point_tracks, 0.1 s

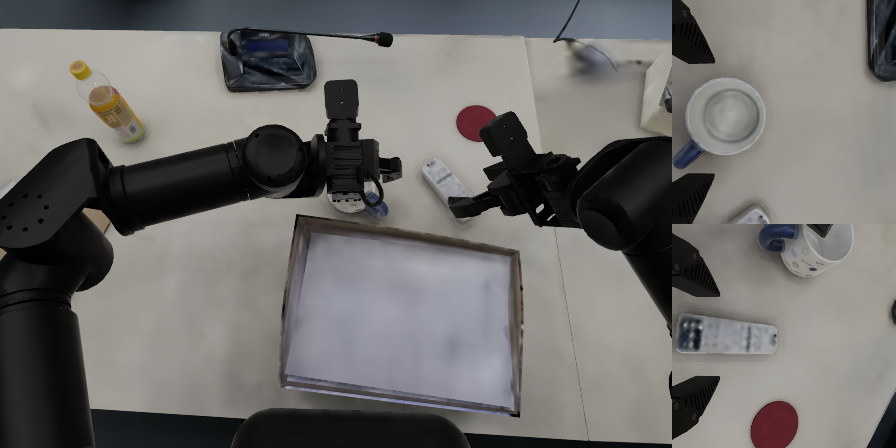R 249 -66 833, -26 -6 96, 78 -60 17, 85. L 30 -83 819, 3 7 100, 100 -4 -3, 108. Camera 848, -3 -34 -94
0: (510.0, 187.3, 0.717)
1: (448.6, 205.5, 0.824)
2: (489.5, 172.3, 0.842)
10: (352.6, 165.5, 0.699)
11: (387.0, 177.3, 0.817)
12: (317.5, 180.2, 0.821)

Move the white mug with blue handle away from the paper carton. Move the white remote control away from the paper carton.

0: (499.6, 189.6, 0.738)
1: (441.0, 206.3, 0.845)
2: (482.0, 175.9, 0.863)
10: (351.4, 167.5, 0.720)
11: (384.5, 179.3, 0.839)
12: (316.7, 182.1, 0.841)
